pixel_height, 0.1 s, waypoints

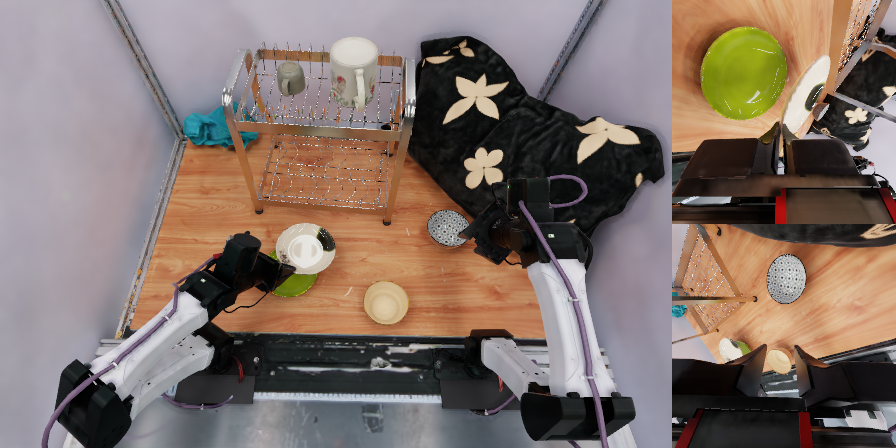R 282 723 388, -4 82 57, 73 41 -54, 44. L -128 842 376, 38 71 59, 40 -70 59, 5. Camera 942, -1 86 51, 100 2 0

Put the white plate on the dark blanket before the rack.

R472240219499500501499 L329253127508540493495
